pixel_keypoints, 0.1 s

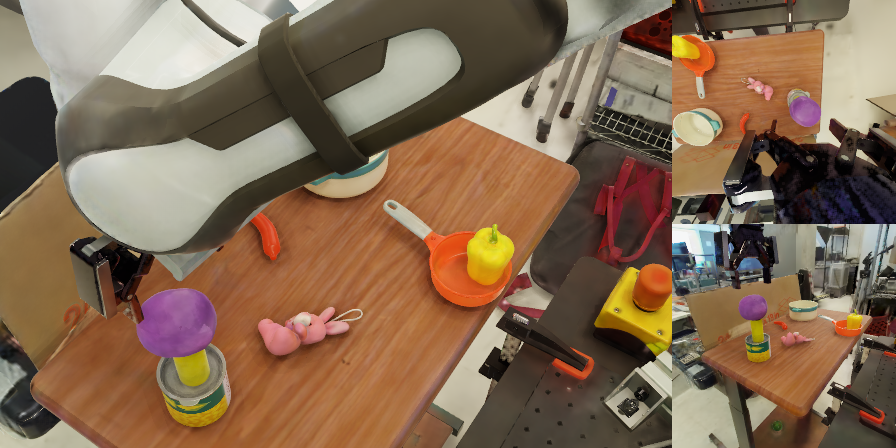R -135 47 682, 0 63 78, -62 61 -50, 88. Camera 743, 0 -63 -77

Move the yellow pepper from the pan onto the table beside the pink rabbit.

R430385525476478519399592523
